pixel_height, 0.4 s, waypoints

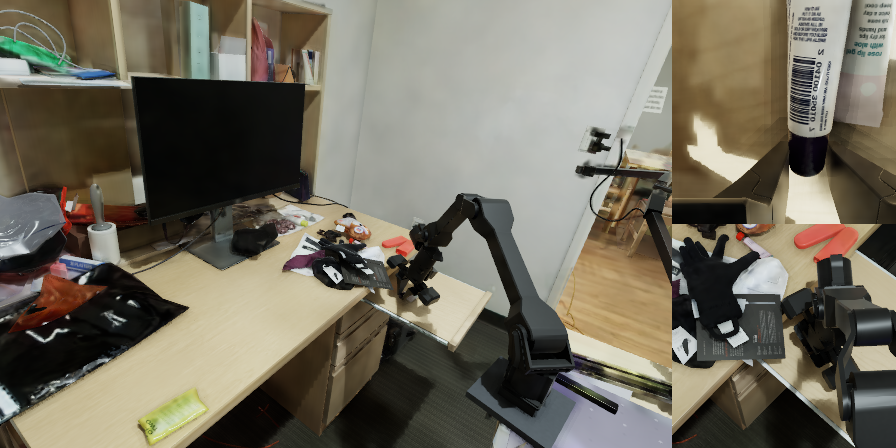R 277 648 947, -24 95 17, 58 29 -76, 14. Camera 591, 4 41 91, 99 -11 0

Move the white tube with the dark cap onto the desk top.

R404260071500496500486
